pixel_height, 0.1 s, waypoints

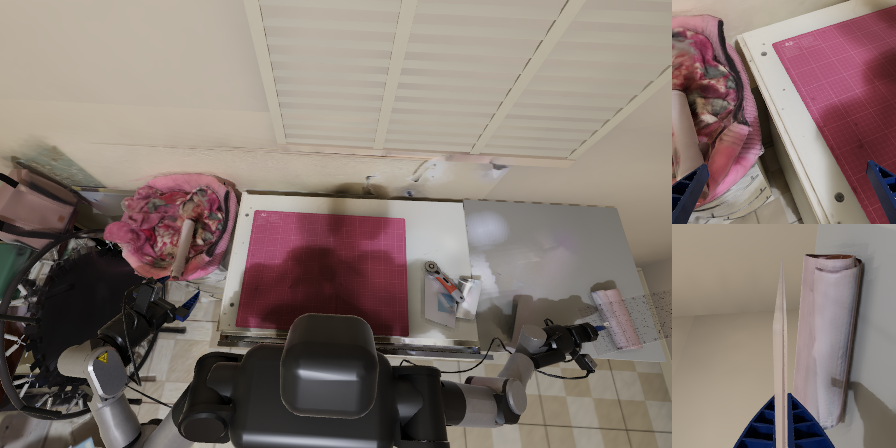R 881 1099 118, 97 16 19, -16 99 -2, 4. L -436 948 211, 35 59 73, 91 -1 -42, 102. Camera 1178, 1 92 40, 100 -1 0

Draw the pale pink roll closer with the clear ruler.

R595328060498499499496 L181288229500500500501
